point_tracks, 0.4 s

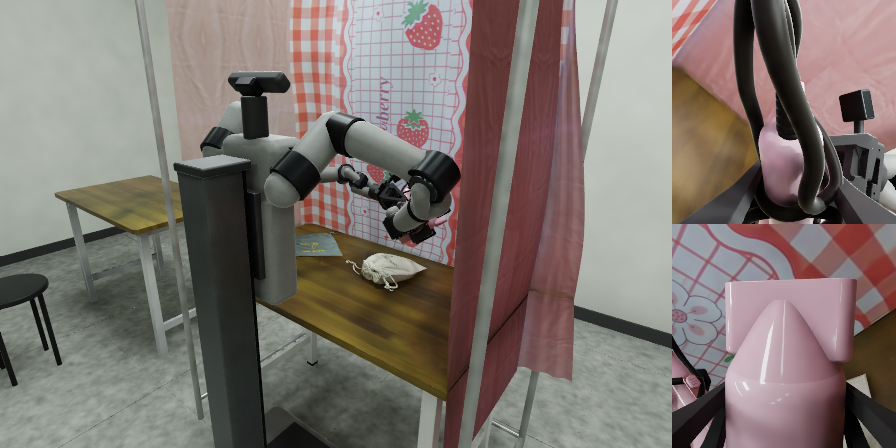R 271 -6 1263, 46 -4 89, 45 87 -19, 66. L 228 -73 1330, 72 32 -61, -41 -51 -75, 35. Camera 651, 0 -94 -34
0: (411.5, 223.6, 1.157)
1: (416.1, 210.1, 1.271)
2: (429.4, 234.1, 1.255)
10: (376.7, 192.1, 1.404)
11: (402.9, 197.3, 1.309)
12: (407.6, 206.5, 1.351)

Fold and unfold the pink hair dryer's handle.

0: (420.6, 214.8, 1.158)
1: (420.5, 209.1, 1.276)
2: (430.3, 219.4, 1.267)
10: (380.0, 189.4, 1.404)
11: (405.9, 200.1, 1.320)
12: (407.6, 203.5, 1.335)
